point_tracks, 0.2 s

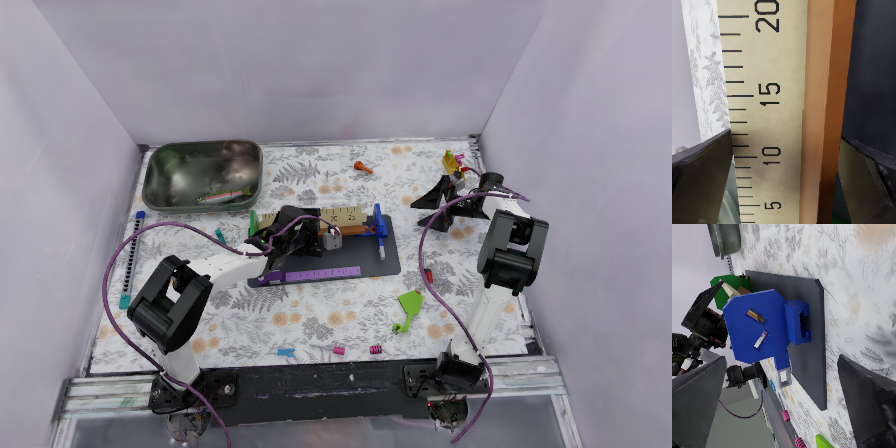R 237 -33 1029, -85 -13 50, 37 51 77, 94. L -87 3 1022, 44 -25 86, 7 97 25, 80. Camera 966, 1 -48 -88
0: (462.9, 217.7, 0.969)
1: (415.3, 201.2, 0.986)
2: (423.1, 222.8, 1.073)
10: (280.9, 237.3, 0.918)
11: (306.6, 242.1, 1.034)
12: (303.4, 207.9, 1.010)

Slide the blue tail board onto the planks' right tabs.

0: (462.9, 217.7, 0.969)
1: (415.3, 201.1, 0.985)
2: (423.1, 222.8, 1.073)
10: (277.3, 236.6, 0.915)
11: (303.0, 234.5, 1.026)
12: (301.0, 214.2, 1.011)
